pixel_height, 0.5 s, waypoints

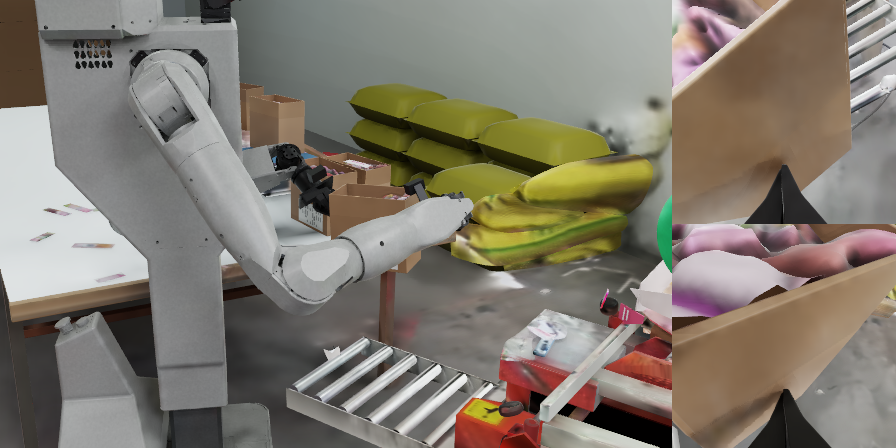R 192 668 1798, -30 49 82, 85 -24 46, 0. L 0 678 1907, 58 56 -59, -81 35 -47, 0. Camera 839, 0 34 94, 100 0 0

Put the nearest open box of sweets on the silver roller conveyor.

R415241157503500506500 L353223167500511491500
